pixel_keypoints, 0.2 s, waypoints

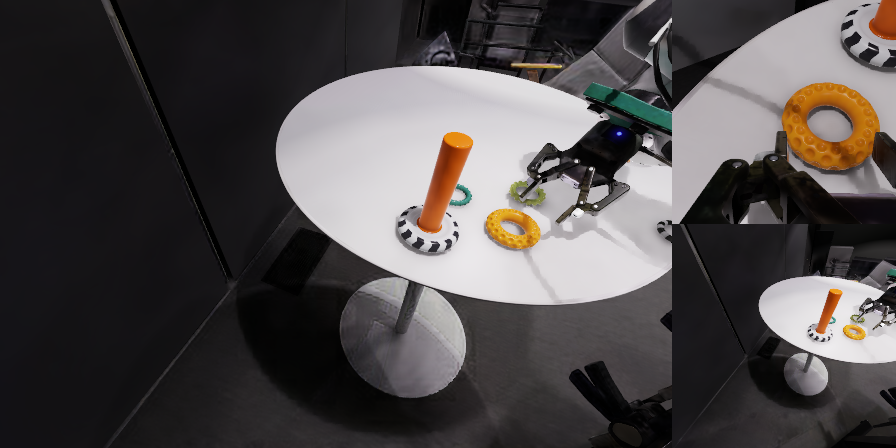R 355 -27 556, -67 72 17, -54 -63 56, 64. Camera 431, 0 -69 -73

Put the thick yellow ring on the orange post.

R754404524733508496677455519
